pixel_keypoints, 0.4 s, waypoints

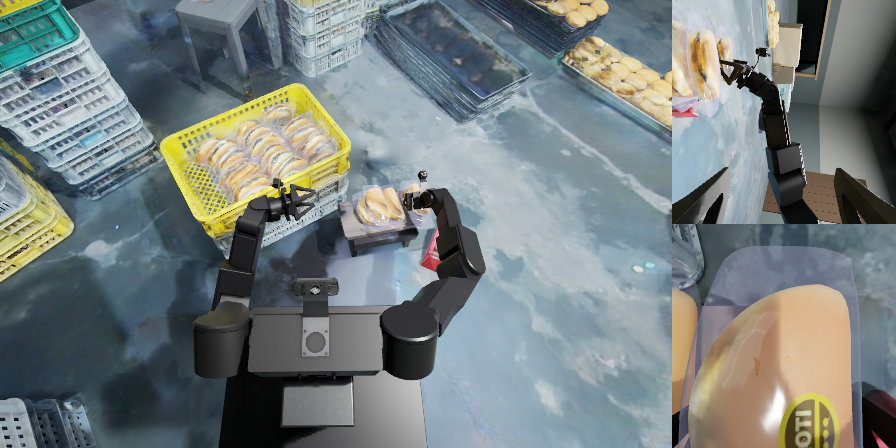R 314 -90 1409, -26 3 97, 95 -15 26, 87. L -78 -79 1130, 94 -23 26, 10 -54 -83, 68. Camera 1445, 0 -46 -89

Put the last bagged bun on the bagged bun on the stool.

R600455450568462451595456456 L439475500476449497475476504
